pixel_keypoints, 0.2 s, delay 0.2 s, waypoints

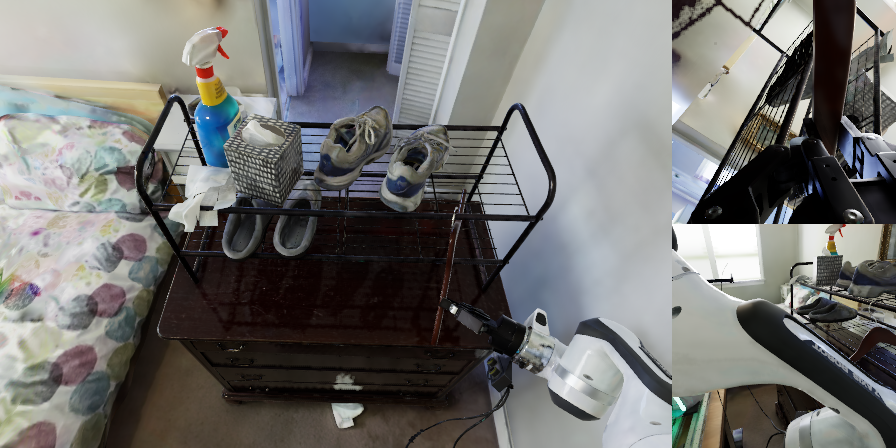R 252 181 831, -85 -43 31, -34 -2 -94, 20. Camera 903, 1 -60 -80

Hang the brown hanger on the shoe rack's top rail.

R661659501611613520609622480
